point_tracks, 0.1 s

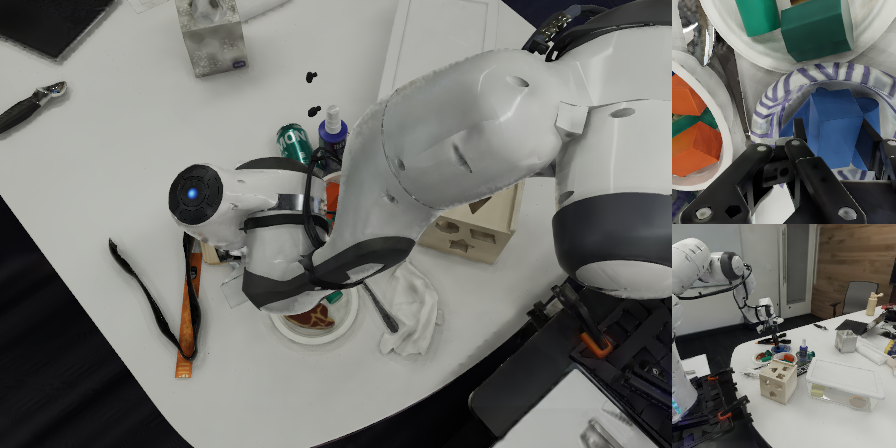R -111 37 946, 14 21 97, -91 42 4, 41. Camera 918, 0 -45 -89
0: (250.2, 232.0, 0.830)
1: (286.8, 238.2, 0.945)
2: (254.3, 253.4, 0.947)

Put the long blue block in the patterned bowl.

0: (249.2, 230.6, 0.818)
1: (286.4, 237.2, 0.933)
2: (253.4, 252.7, 0.935)
